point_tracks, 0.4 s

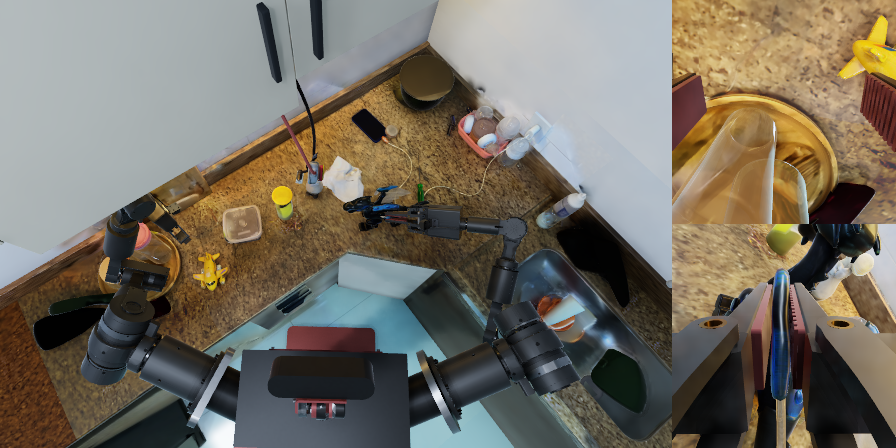R 174 -23 1223, -88 -10 46, -7 -94 -33, 9. L -496 23 1212, -2 33 94, 72 66 -21, 86. Camera 1294, 0 -33 -94
0: (428.2, 220.2, 1.168)
1: (390.8, 220.9, 1.228)
2: (390.6, 212.3, 1.218)
10: (163.6, 218.2, 1.099)
11: (189.4, 242.6, 1.201)
12: (168.3, 220.3, 1.224)

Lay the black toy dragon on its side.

0: (428.2, 219.0, 1.165)
1: (390.7, 218.8, 1.223)
2: (390.7, 212.7, 1.217)
10: (163.7, 218.2, 1.099)
11: (189.5, 242.6, 1.201)
12: (168.4, 220.3, 1.224)
